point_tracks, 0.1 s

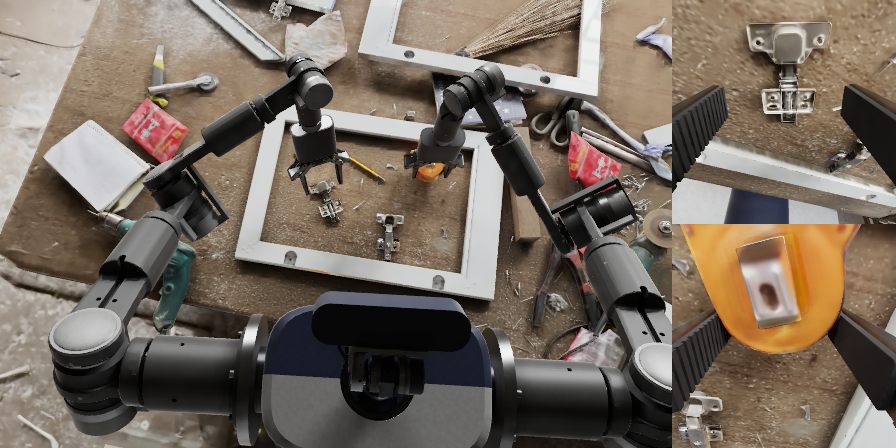R 220 -118 1359, 1 31 95, 100 -1 -1, 66. L -29 -86 1333, 11 60 79, 94 -32 11, 73. Camera 1296, 0 -31 -95
0: (437.6, 151.7, 1.245)
1: (411.2, 173.9, 1.359)
2: (448.0, 173.4, 1.359)
10: (316.3, 150.1, 1.238)
11: (342.4, 180.5, 1.338)
12: (304.2, 193.0, 1.328)

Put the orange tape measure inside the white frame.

0: (436.8, 154.5, 1.258)
1: (412.2, 176.4, 1.372)
2: (445.7, 175.9, 1.372)
10: (317.0, 150.3, 1.237)
11: (343.5, 180.7, 1.337)
12: (304.6, 193.3, 1.327)
